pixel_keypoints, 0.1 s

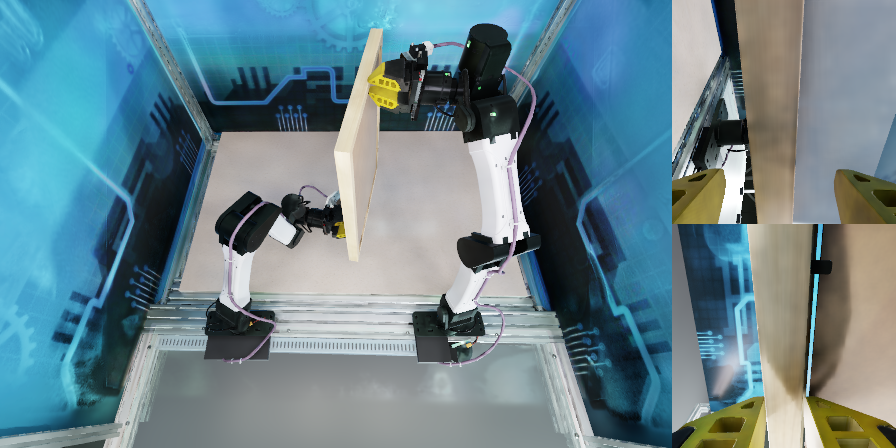R 69 -255 569, -99 -9 9, 3 49 87, 17. L 51 5 907, 96 19 -19, -7 -48 -87, 55. Camera 955, -2 -49 -87

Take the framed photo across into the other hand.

R604298494538286507537300481 L482491501520491507520509498
